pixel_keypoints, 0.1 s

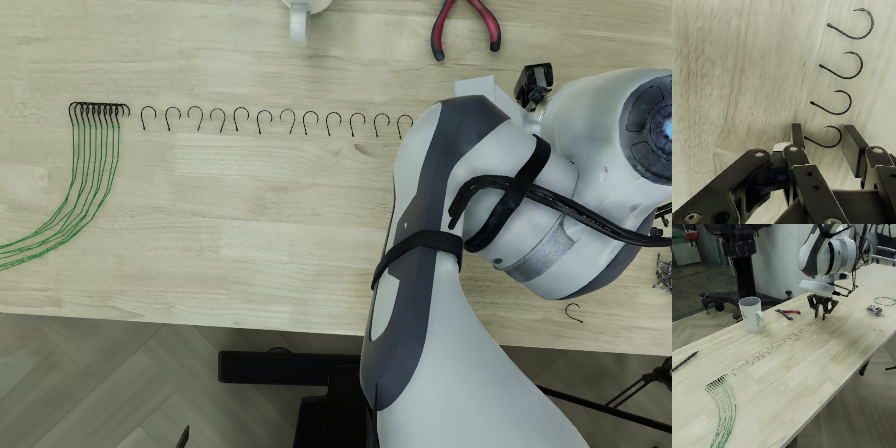R 217 -109 725, 2 -15 99, -13 -98 -14, 35. Camera 751, -2 15 -99

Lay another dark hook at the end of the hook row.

R723374477691420483685325479
